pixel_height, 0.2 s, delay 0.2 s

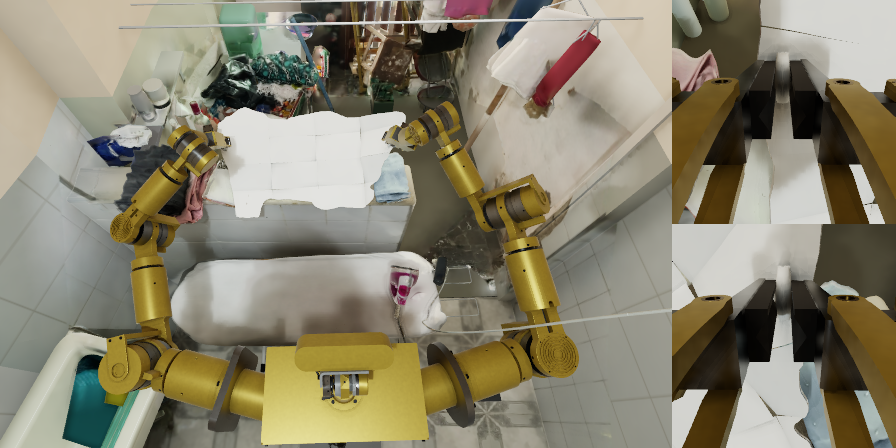R 186 963 854, -3 78 62, 90 29 -32, 9. L -384 956 837, -3 78 62, 98 -9 16, 9. Camera 1458, 0 87 48, 100 0 0

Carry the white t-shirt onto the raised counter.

R391146473498500501491 L224148485497500501491
